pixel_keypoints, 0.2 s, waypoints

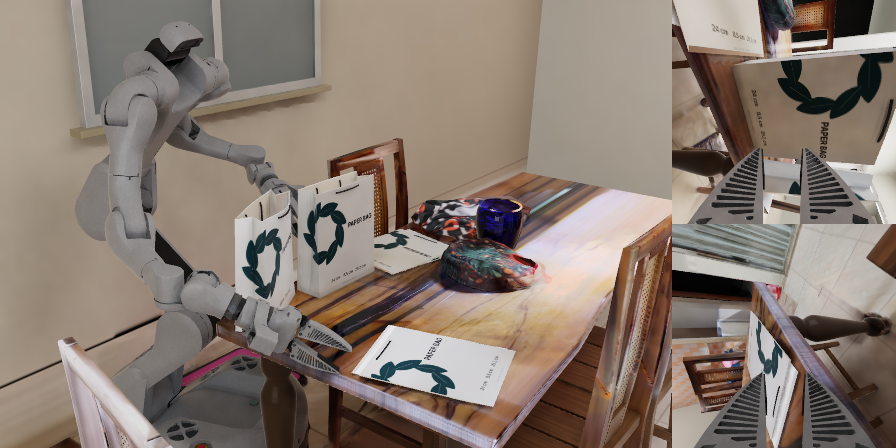R 7 291 1545, 88 45 13, -46 82 32, 49. L -106 8 2100, 42 53 -74, 11 -84 -54, 49. Camera 845, 0 -94 -34

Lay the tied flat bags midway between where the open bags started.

R455663501511679500495719502 L450473500466488499464521501
